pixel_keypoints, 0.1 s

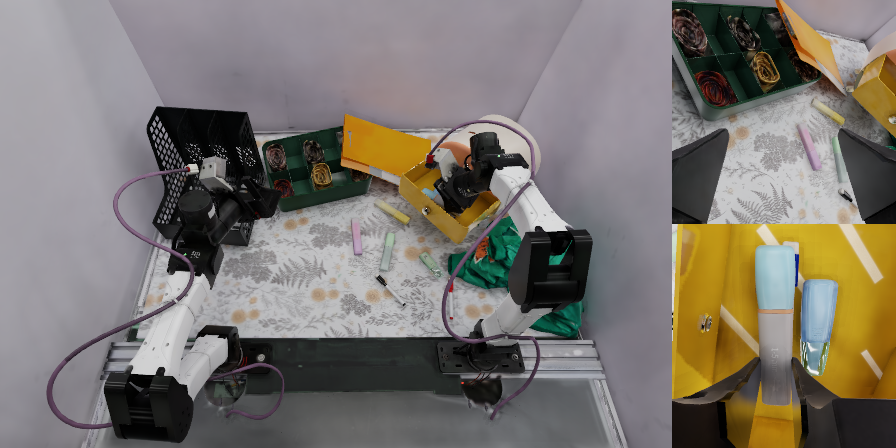R 299 -54 978, -34 14 93, 62 -71 33, 24. L -172 -71 861, 40 -68 62, 82 -4 -57, 90. Camera 955, -2 -52 -86

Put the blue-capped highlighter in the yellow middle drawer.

R644455500607481498619459502 L397508500
